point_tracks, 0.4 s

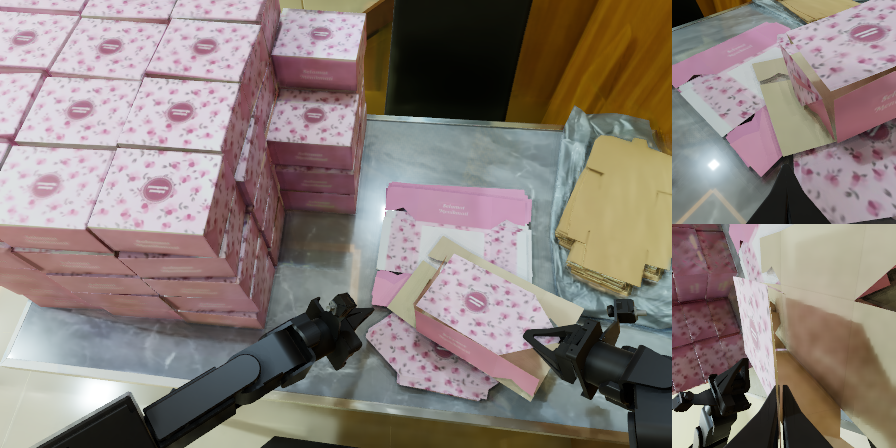R 289 166 695, -59 -18 79, 47 71 52, 2. L 52 147 780, 78 -28 56, 55 72 -41, 0. Camera 834, -6 -47 -88
0: (619.5, 371.5, 0.601)
1: (530.6, 332.7, 0.689)
2: (534.4, 341.5, 0.700)
10: (308.3, 343.5, 0.712)
11: (370.9, 318.0, 0.776)
12: (363.9, 308.2, 0.784)

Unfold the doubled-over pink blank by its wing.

0: (591.0, 329.3, 0.569)
1: (504.5, 300.3, 0.666)
2: (510.3, 308.9, 0.675)
10: (306.2, 341.7, 0.711)
11: (369.4, 316.7, 0.774)
12: (362.4, 307.0, 0.782)
